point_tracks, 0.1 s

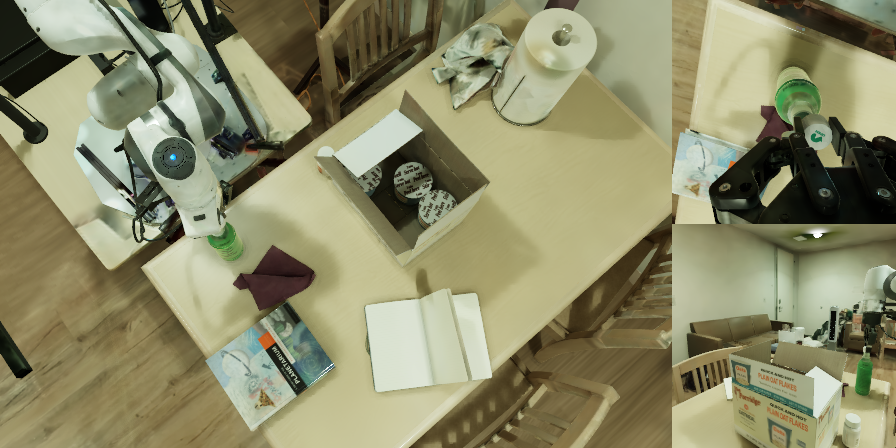R -263 -8 1225, -1 29 96, 53 -81 25, 31. Camera 1401, 0 -28 -96
0: (204.3, 202.8, 1.110)
1: (209.6, 229.9, 1.218)
2: (223.0, 211.1, 1.231)

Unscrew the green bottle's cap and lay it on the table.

0: (204.3, 202.7, 1.109)
1: (213.6, 224.0, 1.222)
2: (218.9, 216.6, 1.227)
